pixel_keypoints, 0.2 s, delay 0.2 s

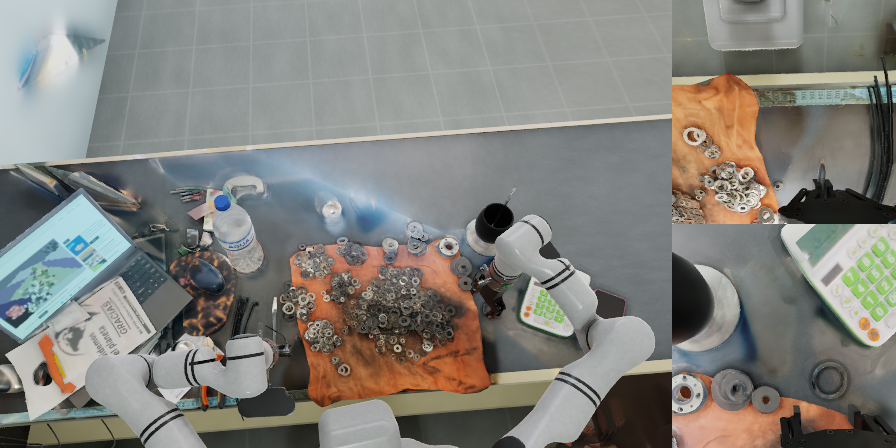R 336 178 1124, 3 47 88, 42 79 -44, 55. L -137 275 1079, 1 19 98, -100 5 0, 6. Camera 1128, -2 -47 -88

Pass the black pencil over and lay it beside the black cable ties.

R669590504645595505662643502 L428698524431694521440692521
